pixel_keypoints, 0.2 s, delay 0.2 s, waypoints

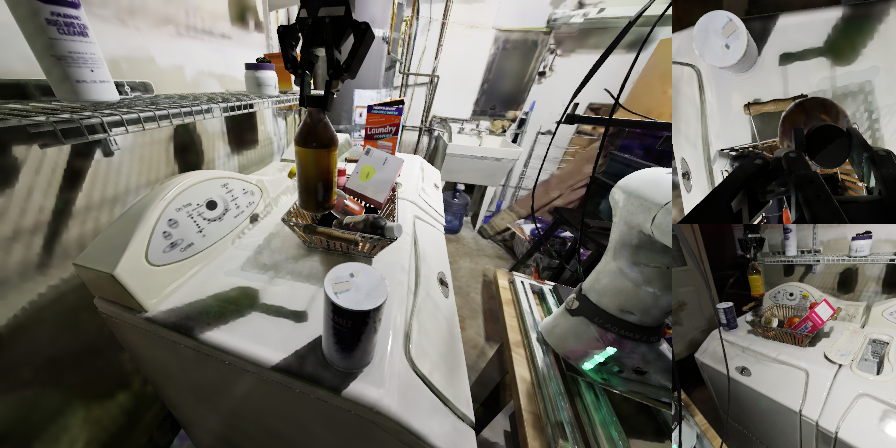R -29 -177 337, -15 94 30, -91 -25 34, 31. Camera 356, 5 -85 -52

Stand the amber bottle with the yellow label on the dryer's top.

R483165526477314540465313512
